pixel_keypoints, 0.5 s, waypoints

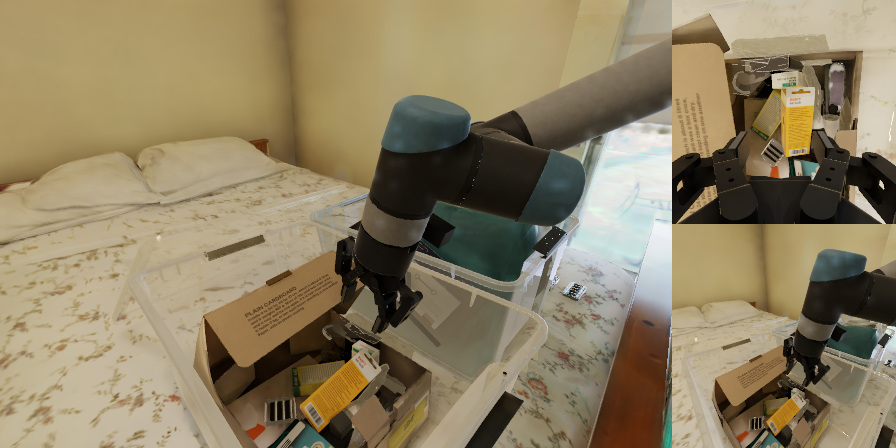R 41 126 485, -17 79 59, 66 54 -53, 58. Camera 561, -1 -91 -42

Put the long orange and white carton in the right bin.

R543639622512681601542731612
